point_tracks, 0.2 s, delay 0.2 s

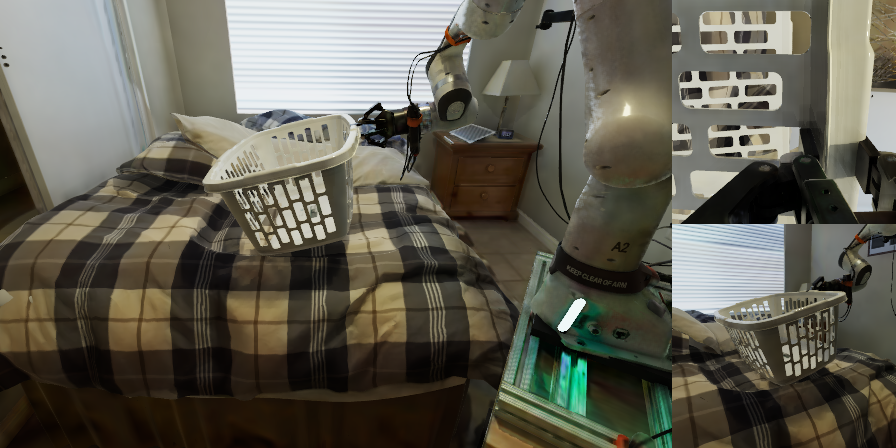R 56 -279 1033, -98 16 10, -18 -87 -45, 22. Camera 566, 2 -89 -46
0: (395.1, 122.7, 1.021)
1: (356.0, 137.1, 1.042)
2: (353.7, 123.1, 1.023)

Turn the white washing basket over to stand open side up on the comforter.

0: (392.3, 143.8, 1.045)
1: (352.6, 149.7, 1.051)
2: (352.3, 143.2, 1.041)
